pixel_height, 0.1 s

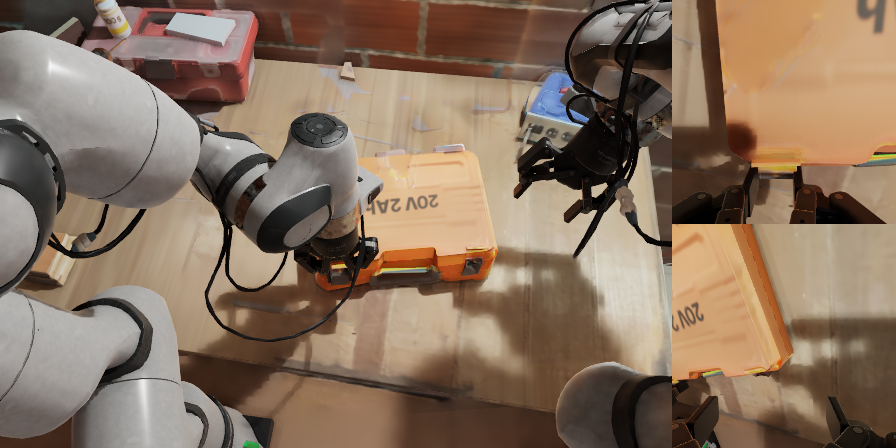R 266 744 476, -44 89 -15, 87 38 -30, 89. L -59 841 419, 0 100 -5, 100 0 6, 32. Camera 915, -7 85 53, 100 8 0

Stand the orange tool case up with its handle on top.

R534195171498516522501 L336259108491500499468
